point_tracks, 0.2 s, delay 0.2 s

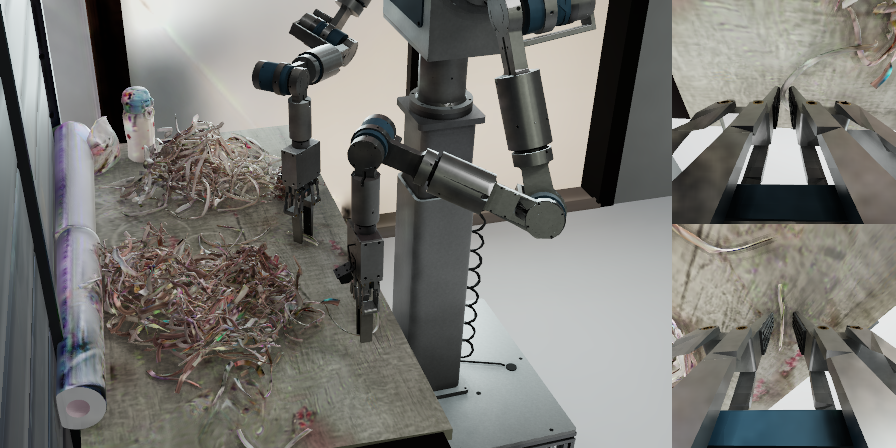R -72 20 2080, 0 86 52, 60 -41 68, 26. L 51 192 1698, 1 86 52, -27 -50 83, 11. Base. Camera 1109, 0 -86 -52
0: (301.9, 185.1, 2.019)
1: (296.5, 237.6, 2.065)
2: (309.6, 228.8, 2.096)
10: (364.8, 275.9, 1.636)
11: (361.9, 326.2, 1.711)
12: (366.9, 336.5, 1.685)
base: (0.000, 0.000, 0.000)

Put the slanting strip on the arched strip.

0: (300.9, 184.6, 2.019)
1: (299.3, 234.6, 2.074)
2: (305.0, 230.8, 2.087)
10: (364.8, 275.9, 1.636)
11: (362.7, 328.0, 1.706)
12: (366.0, 334.6, 1.690)
